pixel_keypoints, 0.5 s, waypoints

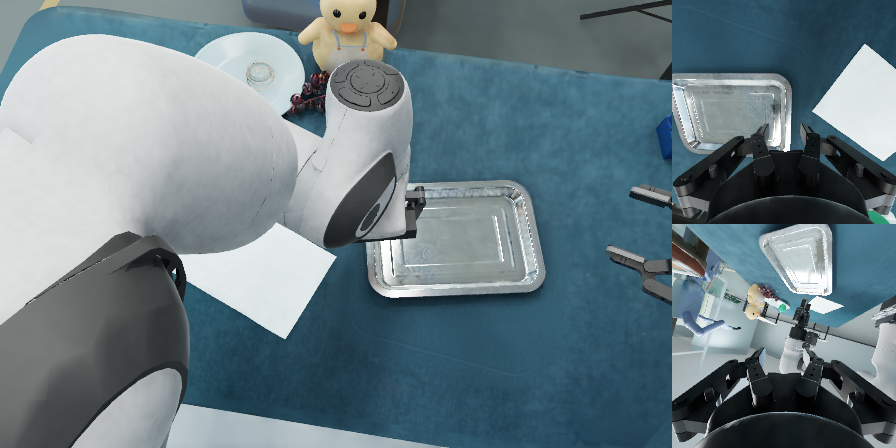R 321 0 658, -85 -35 39, -41 91 -8, 60. L 54 2 859, 7 40 91, -100 8 4, 50. Camera 852, 0 -42 -91

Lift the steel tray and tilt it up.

R888561506806449504779549505 L537445508516506507562499506
